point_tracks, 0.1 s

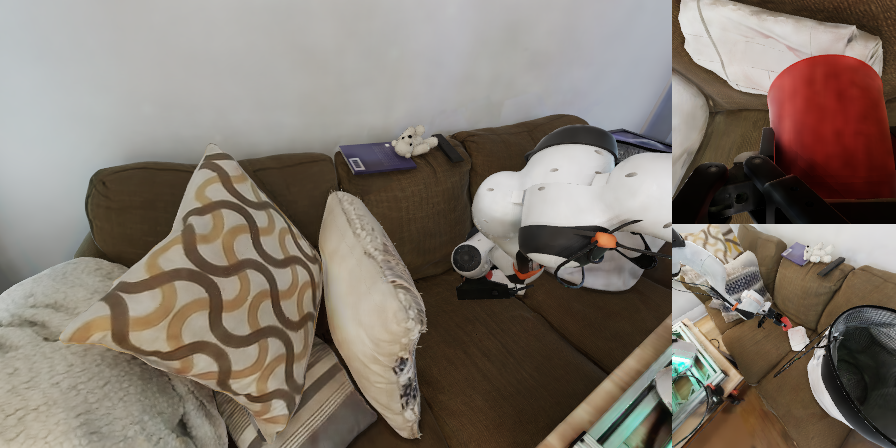R 477 147 1166, 44 18 88, -90 12 43, 68. Camera 855, 6 -82 -56
0: (475.7, 265.3, 1.060)
1: (493.4, 267.0, 1.147)
2: (465.1, 268.8, 1.185)

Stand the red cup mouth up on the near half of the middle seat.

0: (479.0, 259.0, 1.041)
1: (488.9, 271.5, 1.130)
2: (472.9, 271.4, 1.149)
